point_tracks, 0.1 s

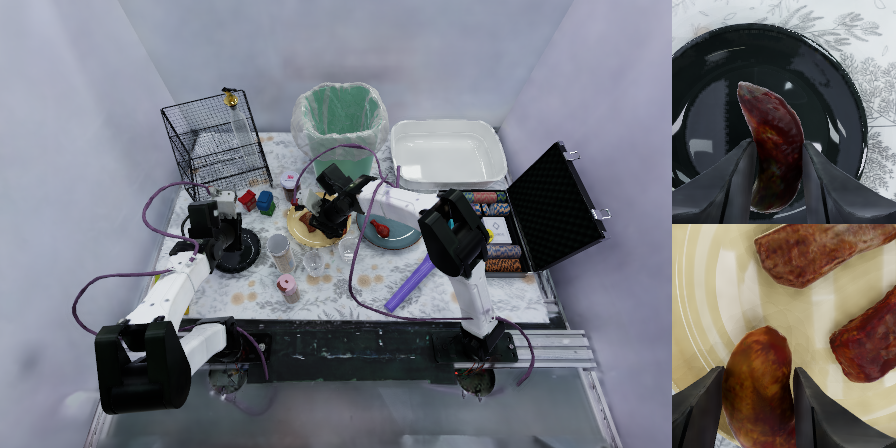R -22 18 919, -49 37 79, 16 -86 49, 34. L -283 39 867, 1 -23 97, 100 2 0, 22. Camera 848, -2 -50 -87
0: (349.7, 214.2, 0.824)
1: (327.2, 238.0, 0.906)
2: (330.2, 222.3, 0.933)
10: (219.6, 251.1, 0.750)
11: (243.1, 237.9, 0.866)
12: (228.0, 237.6, 0.867)

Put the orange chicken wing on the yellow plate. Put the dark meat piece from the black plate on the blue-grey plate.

0: (347.0, 213.9, 0.831)
1: (325.1, 238.0, 0.911)
2: (327.2, 223.8, 0.936)
10: (219.6, 251.1, 0.750)
11: (242.3, 237.9, 0.867)
12: (228.8, 237.7, 0.867)
